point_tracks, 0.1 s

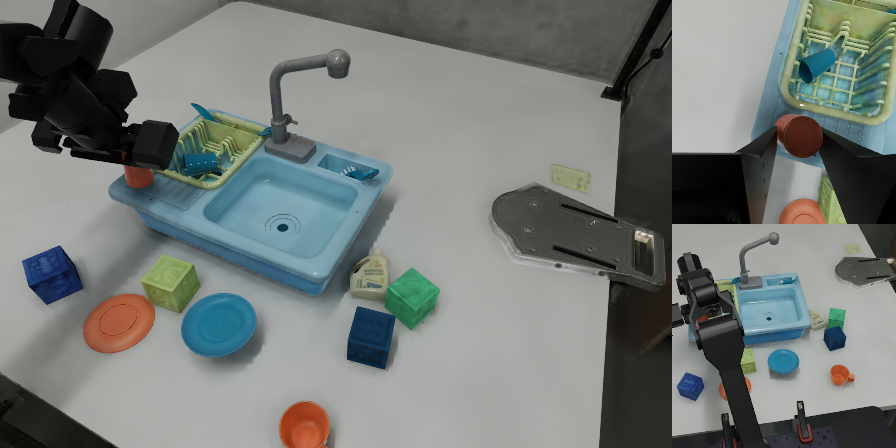R -305 -94 653, 5 30 95, 98 17 -11, 32. Camera 569, 2 -68 -73
0: (83.6, 118.8, 0.538)
1: (116.1, 158.3, 0.656)
2: (148.6, 163.6, 0.650)

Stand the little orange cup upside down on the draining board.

0: (85.2, 123.1, 0.542)
1: (119.2, 162.1, 0.659)
2: (147.7, 166.6, 0.654)
